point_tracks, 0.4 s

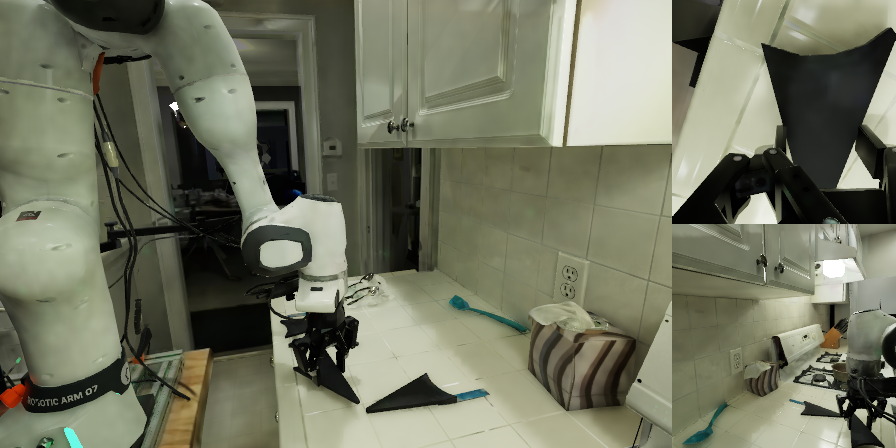R -14 288 644, 5 97 23, 79 -18 58, 55. Camera 462, -4 -97 -23
0: (325.6, 316.7, 0.616)
1: (312.7, 381.9, 0.622)
2: (344.0, 364.9, 0.666)

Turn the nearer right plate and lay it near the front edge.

0: (323.3, 313.8, 0.618)
1: (325.8, 376.6, 0.628)
2: (326.4, 365.1, 0.661)
